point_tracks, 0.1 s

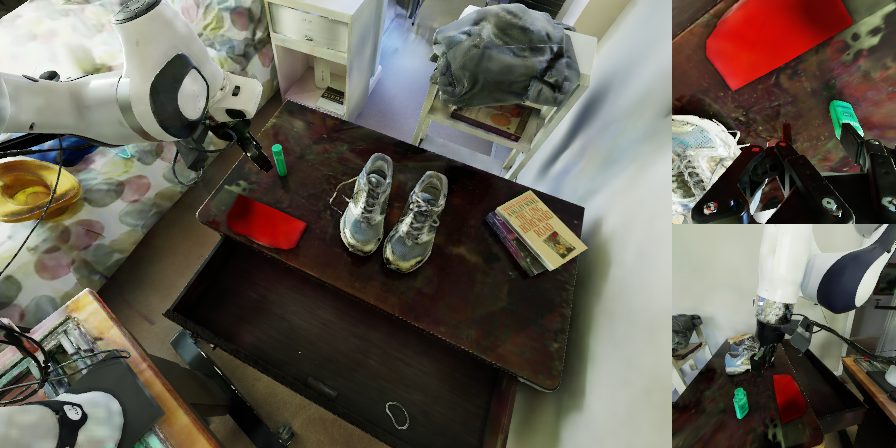R -165 -145 701, 26 37 89, -55 -70 45, 51. Camera 709, 1 -46 -89
0: (233.4, 124.8, 0.594)
1: (270.0, 169.5, 0.685)
2: (256.1, 150.4, 0.717)

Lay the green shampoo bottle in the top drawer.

0: (218.2, 117.6, 0.613)
1: (261.0, 161.9, 0.698)
2: (250.7, 137.1, 0.737)
